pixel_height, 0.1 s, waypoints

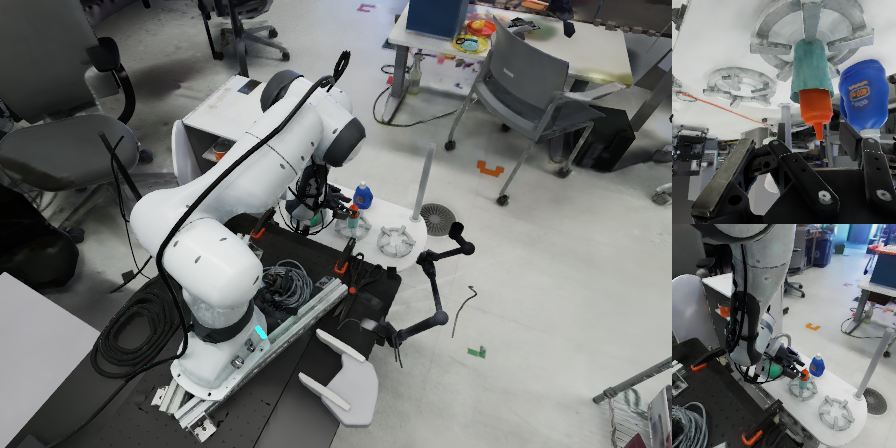R 51 1030 892, 76 61 22, -28 1 96, 58. Camera 1154, 0 78 62, 100 0 0

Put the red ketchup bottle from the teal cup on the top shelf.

R352209103500499502501
